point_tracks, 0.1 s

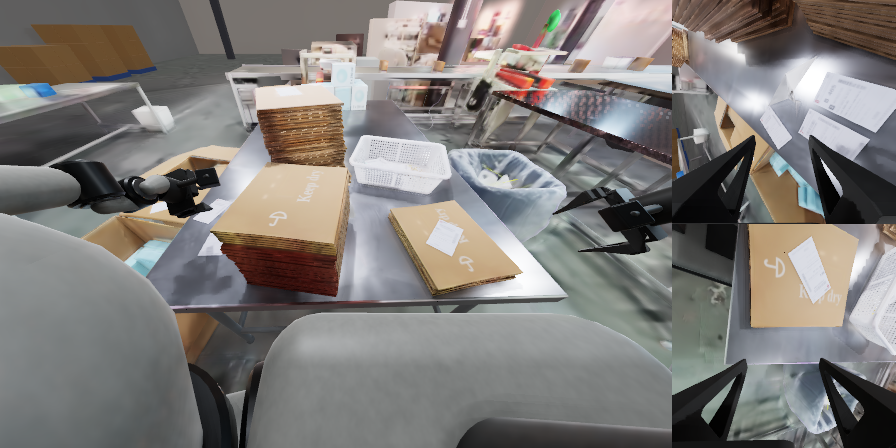R 531 14 422, -31 39 87, -24 -91 33, 88. L -379 -74 543, 8 5 100, 35 93 -7, 64. Base. Camera 499, 0 -69 -72
0: (672.1, 204.2, 0.318)
1: (589.2, 253.3, 0.404)
2: (557.8, 208.8, 0.440)
10: (163.5, 188.8, 0.424)
11: (209.2, 211.9, 0.540)
12: (200.4, 185.2, 0.546)
base: (0.000, 0.000, 0.000)

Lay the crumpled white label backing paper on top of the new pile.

0: (676.6, 204.2, 0.314)
1: (592.0, 253.9, 0.400)
2: (559.9, 208.6, 0.436)
10: (173.8, 200.4, 0.448)
11: (215.6, 219.2, 0.566)
12: (206.2, 193.2, 0.570)
